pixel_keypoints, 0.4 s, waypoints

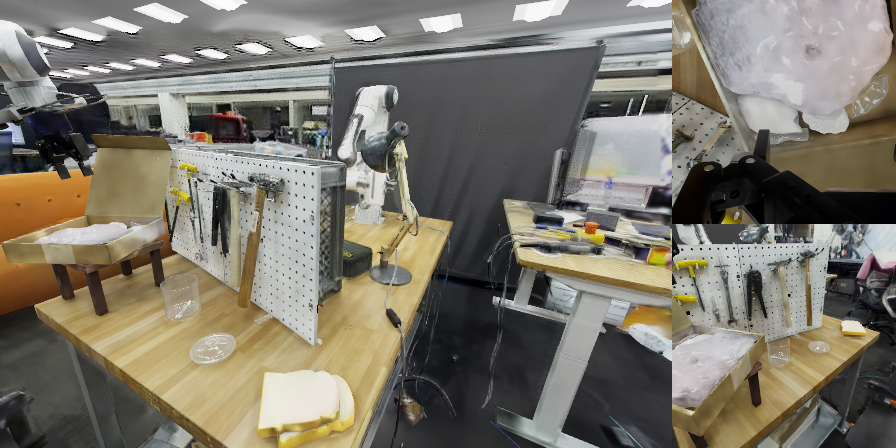R -694 -125 745, 16 92 36, -95 4 31, 88. Camera 464, 3 -95 -30

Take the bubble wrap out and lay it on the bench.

R224400535243468495248463552
